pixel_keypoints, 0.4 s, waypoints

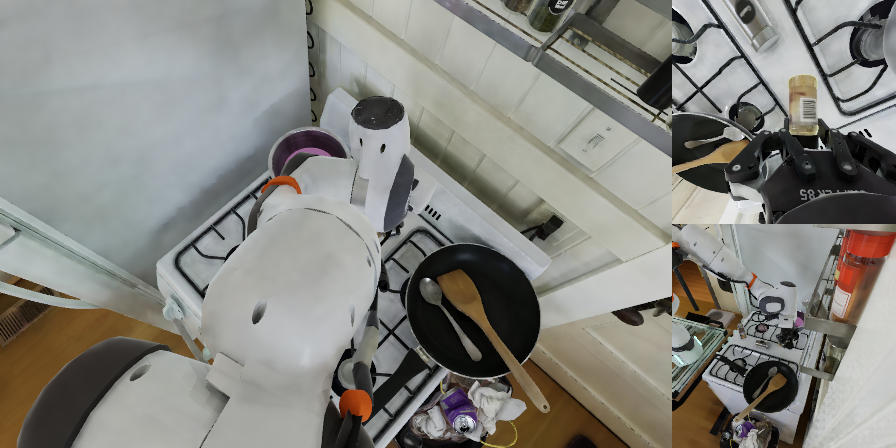R 103 -3 849, 14 43 89, -19 -88 45, 44. Camera 879, 1 -37 -93

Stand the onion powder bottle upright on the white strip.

R516476491544514492542500471
